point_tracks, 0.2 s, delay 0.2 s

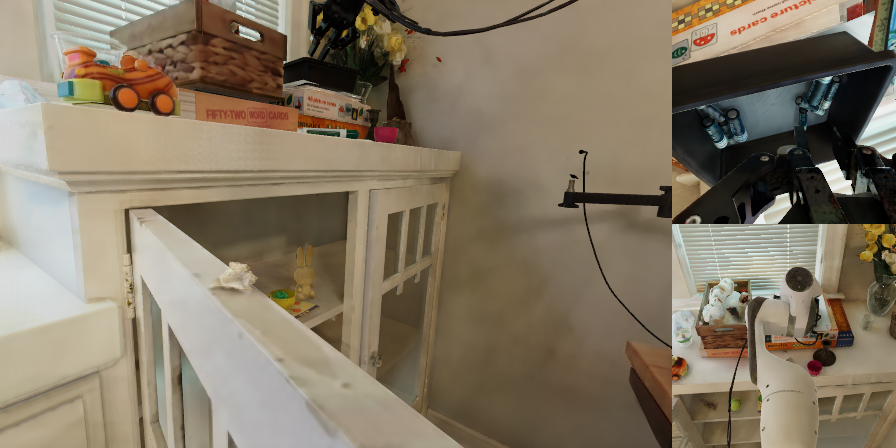R -43 -398 820, -54 67 51, -78 -16 -61, 25. Camera -33, 5 -98 -19
0: (345.9, 1.8, 0.759)
1: (325.2, 57.3, 0.834)
2: (309.4, 48.4, 0.807)

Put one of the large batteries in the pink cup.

0: (339.3, 4.0, 0.764)
1: (319.1, 59.3, 0.838)
2: (303.2, 50.2, 0.810)
